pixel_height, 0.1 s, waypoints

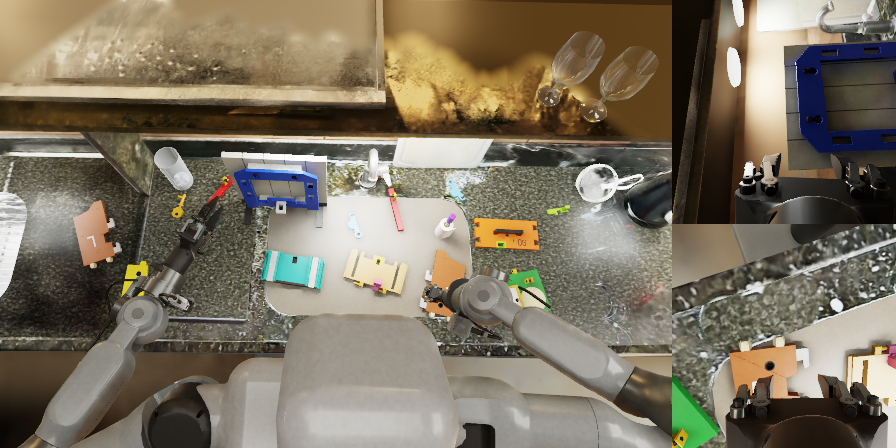R 269 1159 208, -8 98 18, -94 -14 31, 52. L -251 952 378, 46 5 88, -6 100 -3, 58. Camera 1217, 1 94 33, 100 -1 0

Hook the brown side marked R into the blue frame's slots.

R446295062505496489499 L218206265500500499501
